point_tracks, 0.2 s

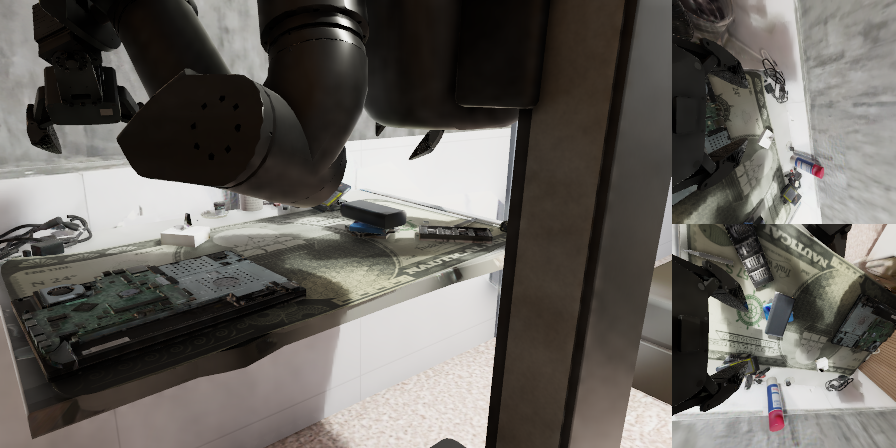R 121 -162 1075, -56 80 22, -70 -60 38, 92. L -354 -107 727, -30 38 88, 93 -11 36, 92. Camera 306, 0 -96 -27
0: (423.9, 104.0, 1.049)
1: (410.3, 164.5, 1.054)
2: (372.4, 136.6, 1.097)
10: (86.2, 104.5, 0.622)
11: (139.0, 150.3, 0.747)
12: (55.7, 154.4, 0.707)

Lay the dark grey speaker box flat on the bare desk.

0: (415.1, 105.4, 1.043)
1: (409.9, 167.6, 1.060)
2: (365.5, 142.9, 1.078)
